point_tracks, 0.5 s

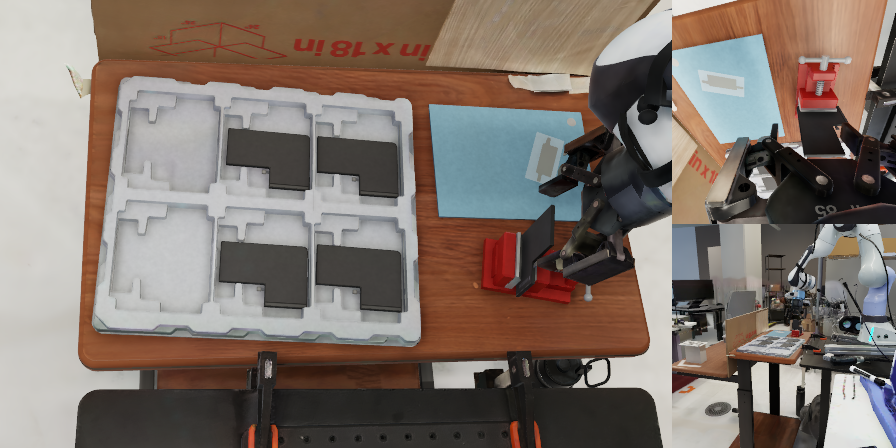R 215 3 888, -46 32 83, -11 90 -41, 79. Camera 851, 16 -39 -91
0: (634.2, 184.5, 0.788)
1: (547.5, 184.1, 0.908)
2: (546.1, 271.8, 0.867)

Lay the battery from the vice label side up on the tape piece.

0: (576.8, 182.2, 0.770)
1: (544.7, 193.6, 0.899)
2: (542.5, 282.1, 0.859)
